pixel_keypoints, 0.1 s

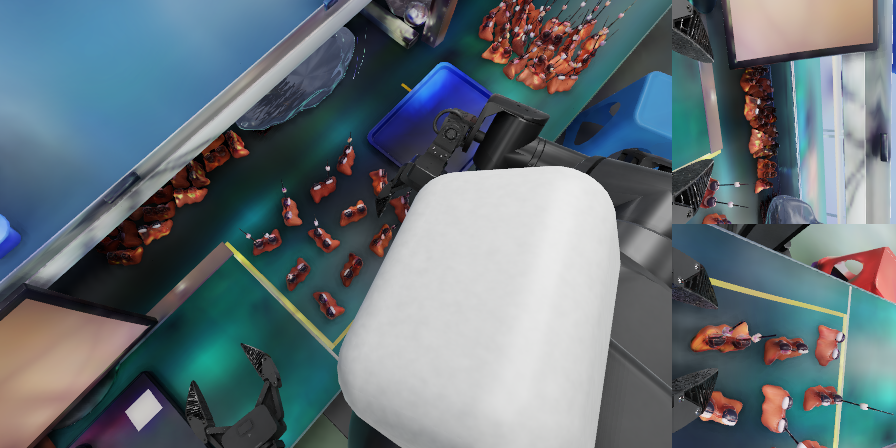R 127 -1 818, -37 69 62, -81 -57 14, 61. L -205 231 623, -59 -65 48, 79 -58 18, 92. Camera 860, 0 -26 -96

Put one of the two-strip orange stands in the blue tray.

R576446505569523505535492506
